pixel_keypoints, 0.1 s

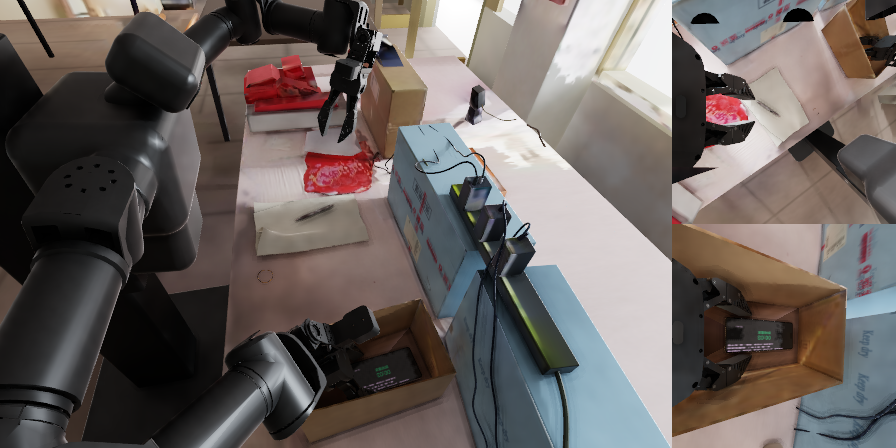R 61 321 746, 50 48 73, 29 69 -66, 78. L -9 -242 959, -28 81 51, -89 -42 17, 43. Camera 788, 0 -69 -72

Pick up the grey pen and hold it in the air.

R501702472521683479539756471 L510302500486360501508375499
